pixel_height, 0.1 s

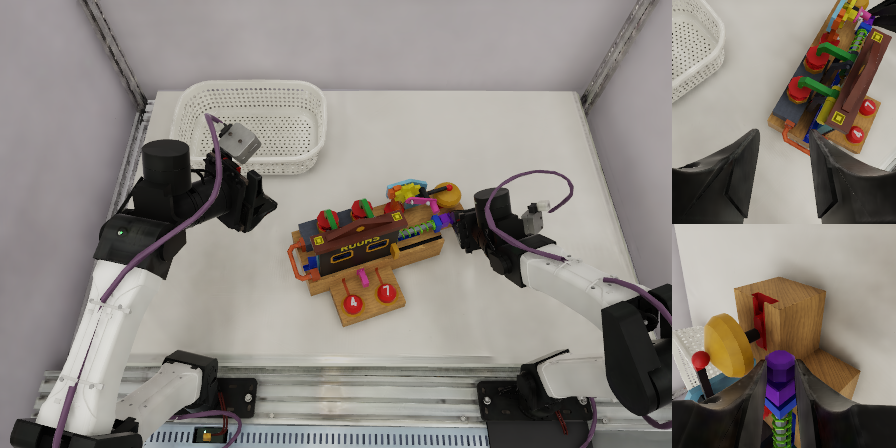R 242 871 520, 3 66 75, 23 73 -65, 24. L -124 664 441, 64 43 64, 73 -7 -68, 41. Camera 958, -1 86 50, 100 1 0

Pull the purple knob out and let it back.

R458218087500500500495 L262195294500500500501
